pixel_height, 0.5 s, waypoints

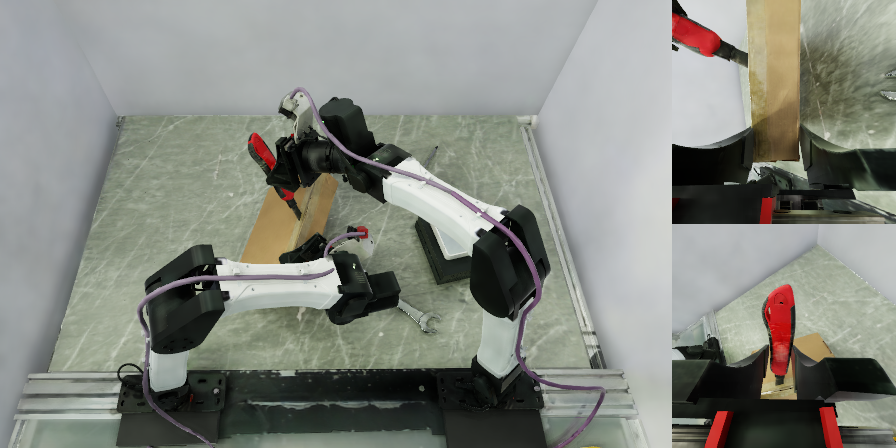R -106 709 546, -86 38 33, 44 25 86, 34. L -67 819 403, -33 48 81, 66 73 -16, 62. Camera 958, 1 85 52, 100 -1 0

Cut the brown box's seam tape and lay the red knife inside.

R279160283514497510466 L299264140500500498483
